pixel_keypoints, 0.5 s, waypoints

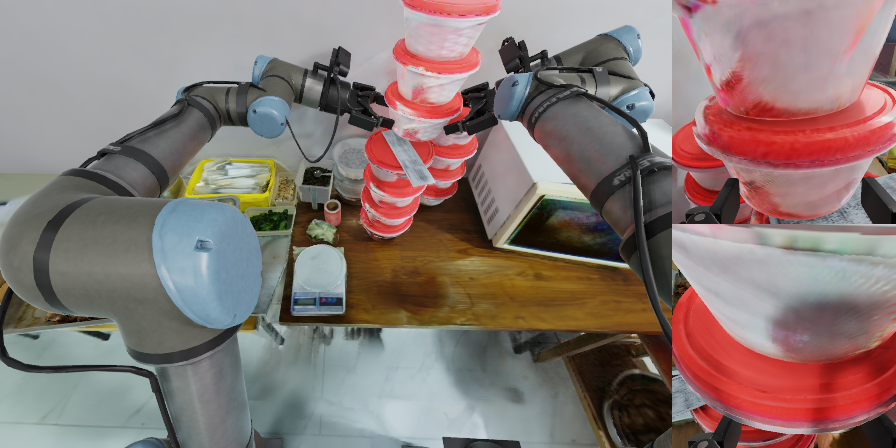R 255 -247 650, -82 19 54, 21 -78 59, 88. L 135 -264 653, 96 20 17, -7 80 -59, 88. Camera 767, -2 -61 -80

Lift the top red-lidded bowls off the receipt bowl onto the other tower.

R671304509614356512613320510 L518309514566349511564312510
